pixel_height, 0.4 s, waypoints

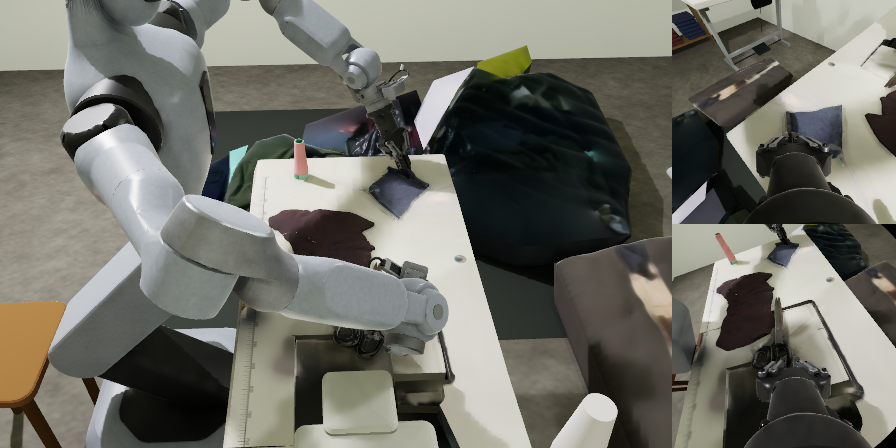R 86 887 725, -5 85 53, 97 17 -17, 14. L 184 879 1252, 42 84 -36, -66 1 -75, 9. Camera 894, 0 64 77, 100 0 0

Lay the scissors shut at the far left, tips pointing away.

R382337006500500500486 L407175013500500501491
